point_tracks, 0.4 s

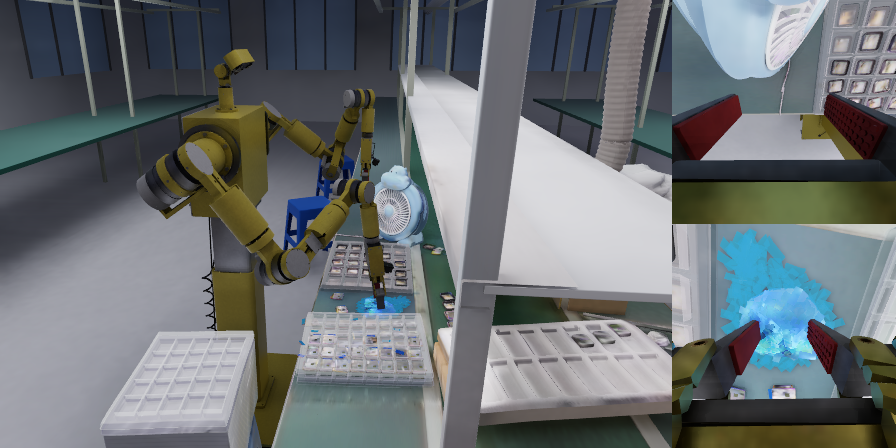R 129 227 1497, 13 90 41, 10 40 -91, 53. L 116 -148 1990, -2 94 34, -12 34 -93, 83. Camera 761, 0 -94 -34
0: (375.0, 264.9, 1.449)
1: (376.8, 293.4, 1.531)
2: (381.1, 306.3, 1.464)
10: (366.4, 157.3, 1.948)
11: (364.4, 190.4, 1.941)
12: (366.0, 183.5, 2.038)

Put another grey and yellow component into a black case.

0: (347.4, 261.2, 1.448)
1: (345.4, 292.0, 1.524)
2: (349.4, 304.0, 1.454)
10: (366.5, 157.3, 1.948)
11: (364.4, 190.4, 1.941)
12: (366.0, 183.5, 2.038)
